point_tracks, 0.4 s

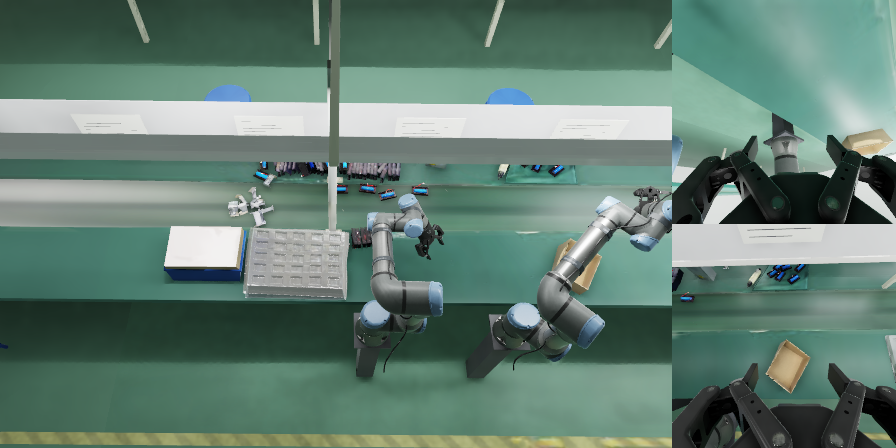R 1127 -31 2071, -1 4 100, 100 2 1, 87. L 438 122 2323, 48 70 53, 67 -68 30, 87. Camera 2286, 1 -50 -87
0: (642.5, 214.5, 1.951)
1: (610.7, 215.9, 2.070)
2: (638.0, 216.5, 2.072)
10: (425.2, 232.9, 2.260)
11: (443.4, 243.4, 2.339)
12: (428.4, 260.5, 2.307)

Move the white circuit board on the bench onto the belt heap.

0: (642.5, 214.6, 1.951)
1: (610.8, 215.9, 2.070)
2: (638.1, 216.5, 2.071)
10: (411.3, 231.4, 2.272)
11: (429.1, 240.7, 2.357)
12: (414.2, 258.0, 2.327)
